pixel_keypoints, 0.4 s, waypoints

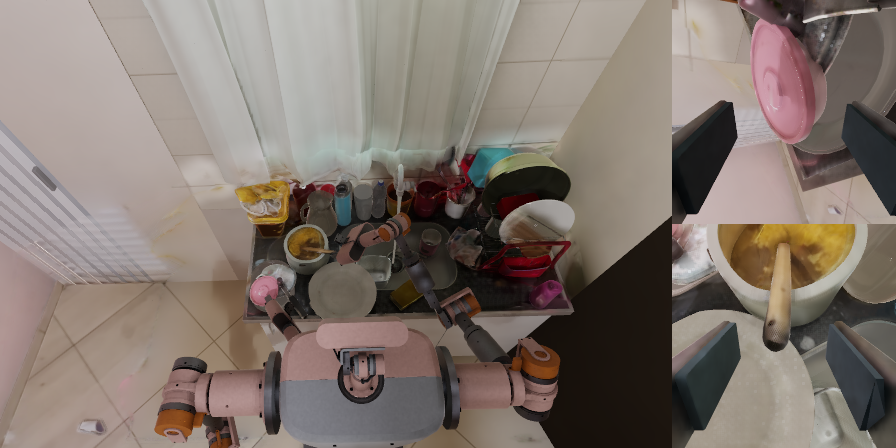R 7 93 1414, -49 23 84, 45 -76 47, 48. L -223 284 1407, -44 -33 84, 46 72 52, 57. Camera 1504, -3 -55 -84

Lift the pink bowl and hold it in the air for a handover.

R510535534491553534498536530 L445635535438618530429601535
